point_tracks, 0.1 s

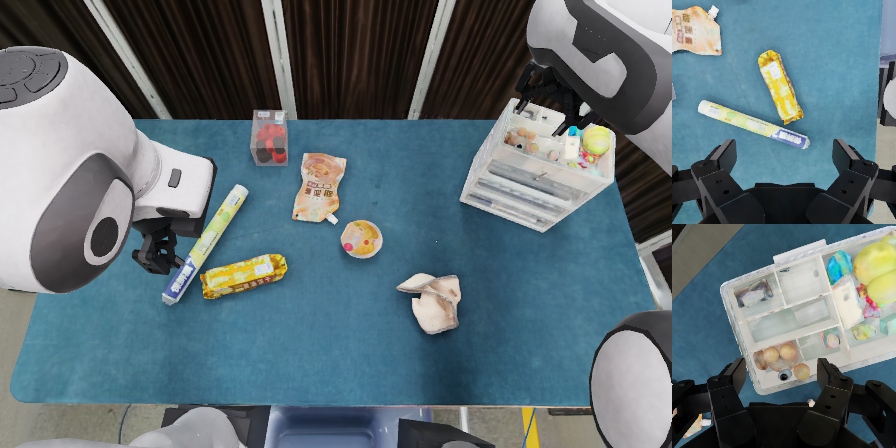R 365 -189 682, -1 38 92, 75 61 -25, 64. L -226 13 571, -1 36 93, -11 93 -35, 85. Camera 861, 0 -37 -93
0: (581.1, 66.6, 0.571)
1: (520.4, 105.3, 0.693)
2: (561.9, 130.9, 0.672)
10: (148.4, 199.2, 0.459)
11: (175.4, 266.8, 0.552)
12: (192.7, 200.7, 0.589)

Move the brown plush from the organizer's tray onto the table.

0: (570.8, 80.6, 0.598)
1: (514.0, 114.8, 0.719)
2: (553.8, 139.8, 0.699)
